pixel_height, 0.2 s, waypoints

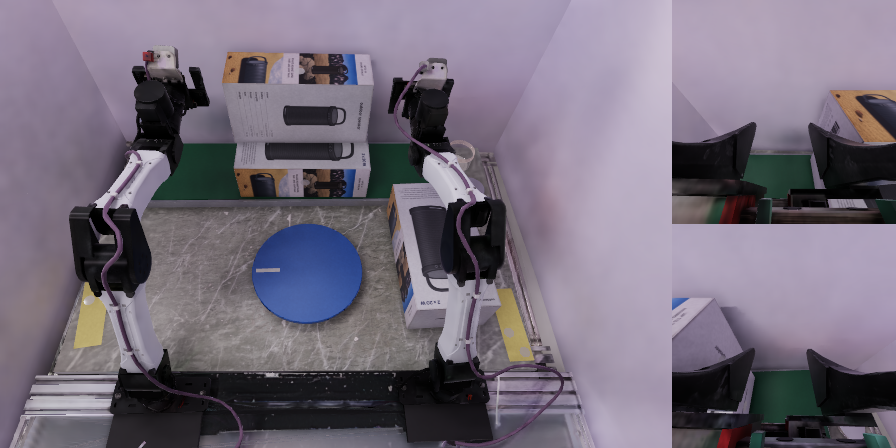R 226 655 837, 1 -4 100, 100 -2 -1, 85. L -334 619 806, -5 -11 99, 100 1 5, 85. Camera 956, 4 83 55, 100 -5 0

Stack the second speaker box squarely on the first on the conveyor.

R402076309492490501499 L191072314485504499501
